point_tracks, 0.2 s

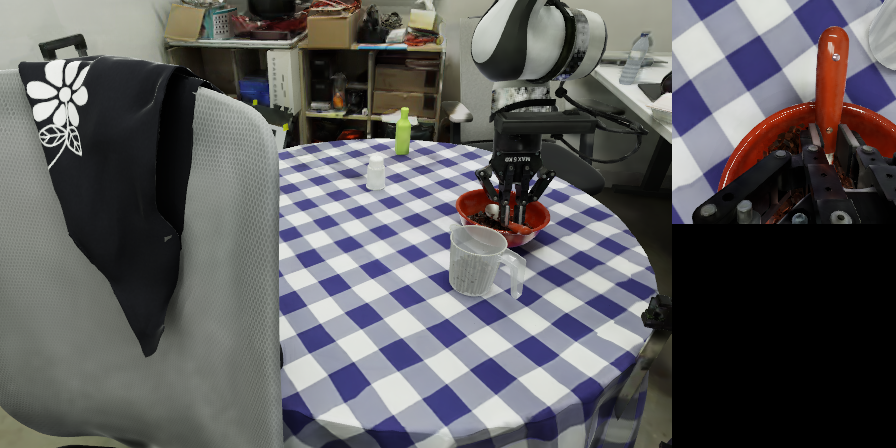R 301 -7 759, 0 99 17, -100 -1 4, 17. Camera 462, -1 -85 -53
0: (516.0, 149.1, 0.738)
1: (521.9, 219.9, 0.758)
2: (500.3, 219.7, 0.760)

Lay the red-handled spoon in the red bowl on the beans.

0: (516.5, 148.6, 0.736)
1: (517.7, 219.7, 0.755)
2: (505.7, 219.6, 0.756)
